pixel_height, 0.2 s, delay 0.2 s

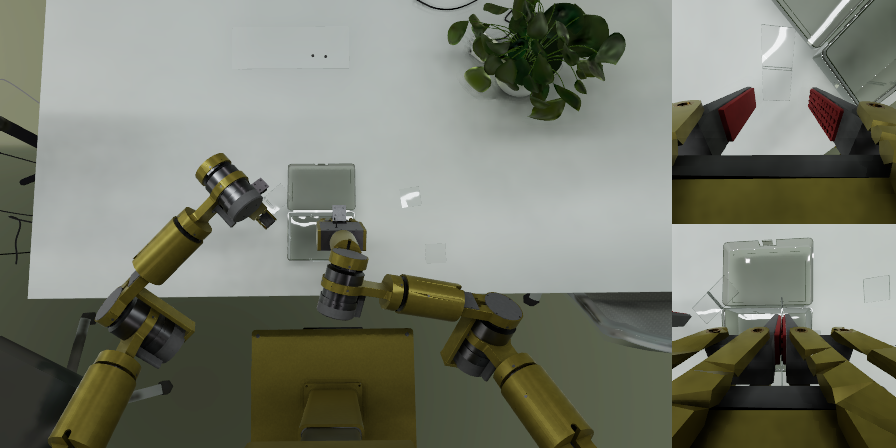R -1 1242 181, -6 95 31, 100 6 0, 1. L -179 1279 217, 8 100 -2, 69 -7 -72, 58. Camera 1356, 0 99 14, 100 0 0

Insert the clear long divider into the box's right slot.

R335222115500500501499 L258210040502506508503
